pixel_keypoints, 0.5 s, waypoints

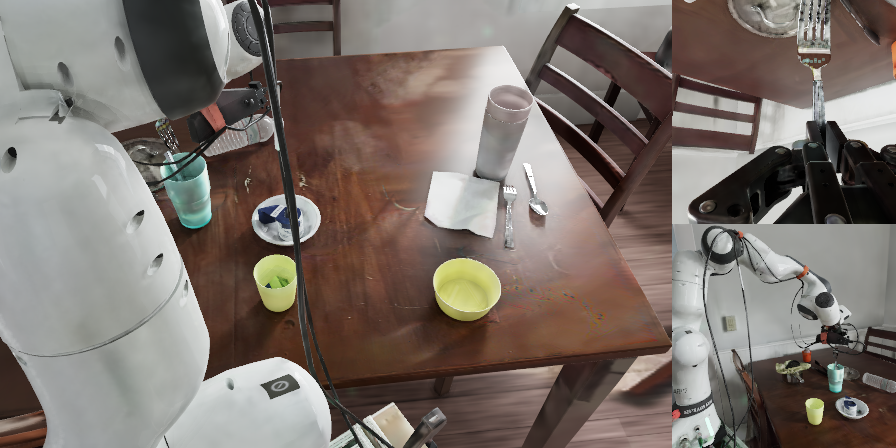R -312 -228 996, -61 5 79, -65 54 -53, 11. Camera 876, 1 -68 -73

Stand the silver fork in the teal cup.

R364349584341363573332370580
